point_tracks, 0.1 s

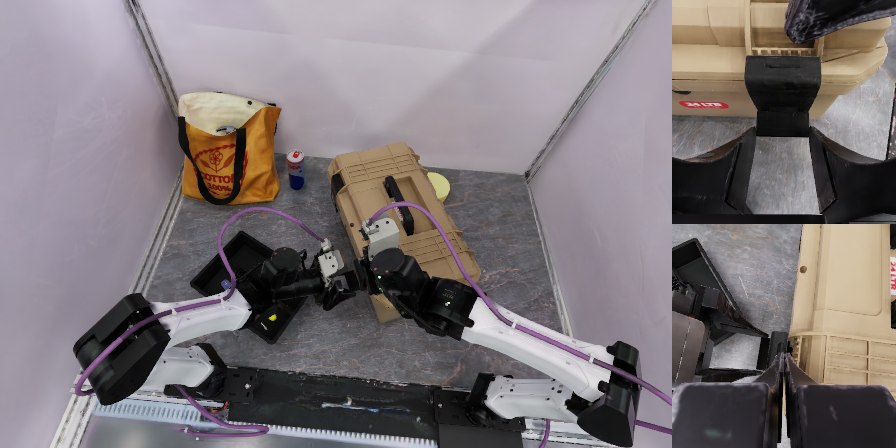R 68 84 797, -36 -41 84, 91 -34 22, 0. L 27 135 873, 91 -9 41, 31 80 -52, 51. Camera 953, 3 -55 -84
0: (395.6, 295.9, 0.697)
1: (363.7, 265.4, 0.795)
2: (372.1, 261.9, 0.800)
10: (298.7, 290.5, 0.823)
11: (352.7, 295.8, 0.855)
12: (342.7, 269.2, 0.891)

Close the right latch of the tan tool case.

0: (393.5, 294.3, 0.694)
1: (361.7, 262.5, 0.791)
2: (370.2, 259.1, 0.796)
10: (299.1, 287.6, 0.811)
11: (354.5, 292.2, 0.837)
12: (345.1, 266.2, 0.873)
